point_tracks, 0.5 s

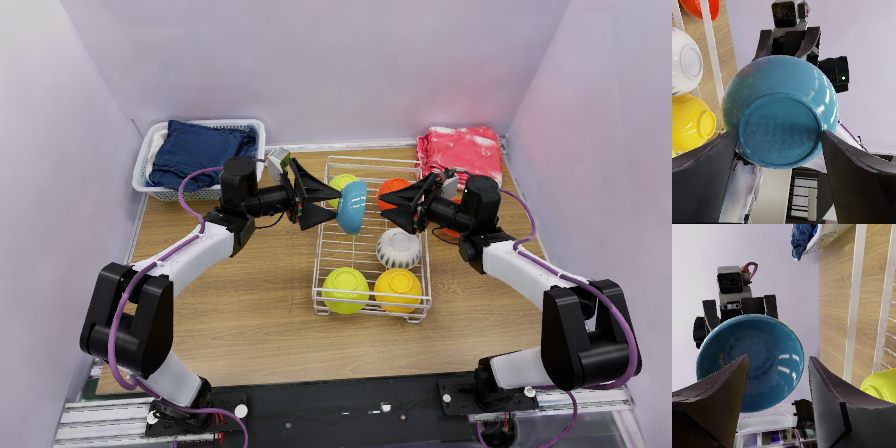R 111 -43 822, -81 -39 44, 15 59 79, 49. L -8 -44 787, 93 -22 30, 14 -54 -83, 71. Camera 896, 0 -56 -83
0: (439.2, 225.8, 0.769)
1: (386.8, 193.2, 0.794)
2: (388.1, 213.7, 0.849)
10: (275.0, 215.0, 0.751)
11: (335.1, 189.2, 0.749)
12: (329.1, 215.0, 0.824)

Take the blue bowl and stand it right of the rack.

0: (428.0, 227.9, 0.767)
1: (378.3, 190.3, 0.778)
2: (375.7, 210.7, 0.835)
10: (266.4, 213.6, 0.728)
11: (323.5, 183.8, 0.732)
12: (324.8, 199.6, 0.774)
